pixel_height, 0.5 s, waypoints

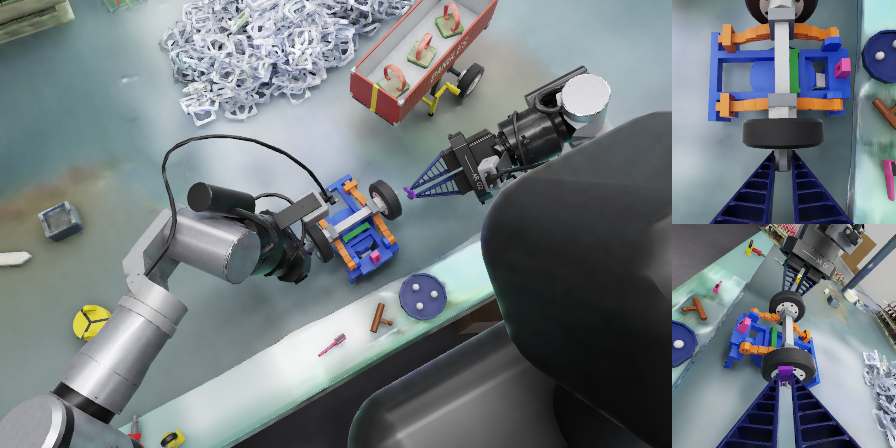R 138 798 361, -87 36 -35, -49 -52 70, 13. L -51 836 269, 42 86 27, 55 -1 -83, 17. Camera 918, 0 94 35, 100 0 0

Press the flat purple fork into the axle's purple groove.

R415190122496501500487 L306250082500500500483
